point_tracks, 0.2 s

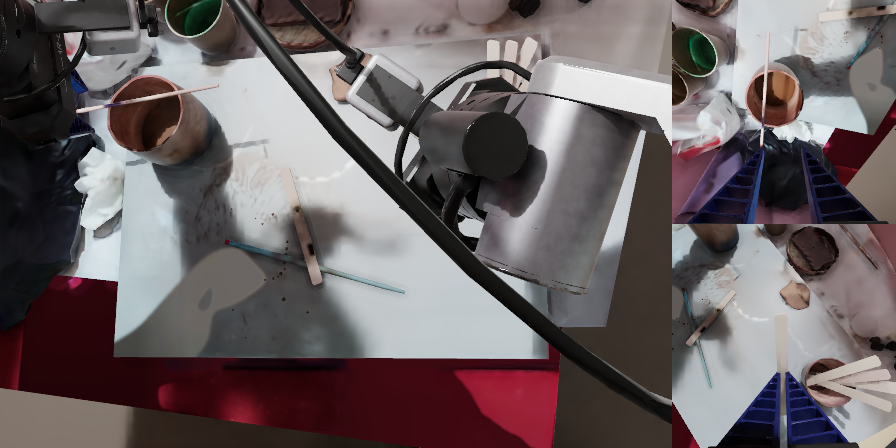R 87 -69 765, -20 -17 97, 56 -83 -3, 7. L -232 -107 810, 25 18 95, 21 95 -23, 40. Camera 859, -25 -18 -95
0: (487.0, 156.9, 0.650)
1: (427.5, 157.0, 0.766)
2: (445.3, 130.8, 0.765)
10: (4.4, 61.7, 0.695)
11: (88.6, 137.7, 0.803)
12: (78.9, 78.1, 0.817)

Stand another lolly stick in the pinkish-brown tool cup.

0: (498.0, 166.4, 0.641)
1: (438.1, 147.3, 0.755)
2: (454.1, 129.9, 0.754)
10: (5.0, 61.7, 0.695)
11: (88.8, 138.0, 0.803)
12: (79.2, 78.1, 0.817)
